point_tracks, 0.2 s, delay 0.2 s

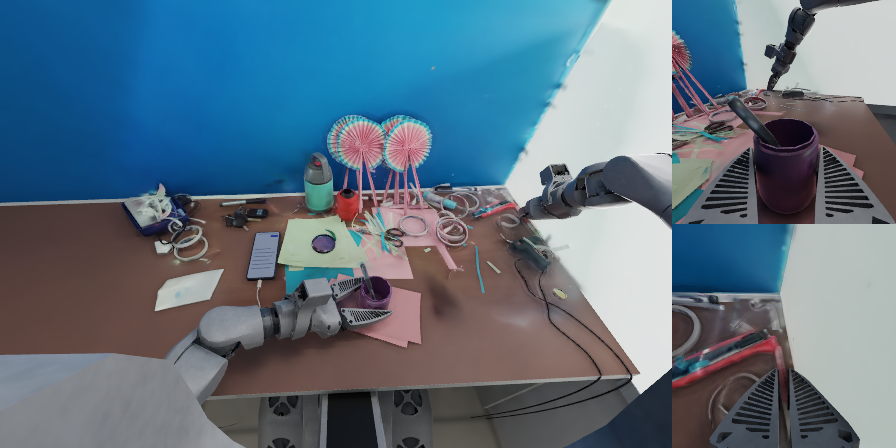R 590 -28 847, 20 15 97, 98 -4 -20, 11. L 95 169 630, 89 -7 45, 38 68 -63, 83. Base. Head 0 47. Camera 627, 0 -68 -74
0: (545.8, 207.1, 0.731)
1: (519.2, 215.3, 0.850)
2: (530.4, 214.9, 0.844)
10: (330.4, 307.5, 0.576)
11: (387.7, 316.3, 0.598)
12: (366.9, 278.8, 0.662)
base: (0.000, 0.000, 0.000)
head: (0.000, 0.828)

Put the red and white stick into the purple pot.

0: (546.5, 207.4, 0.730)
1: (521.9, 215.5, 0.848)
2: (529.1, 215.3, 0.844)
10: (330.4, 307.5, 0.576)
11: (383.3, 308.4, 0.610)
12: (370.6, 285.6, 0.650)
head: (0.000, 0.826)
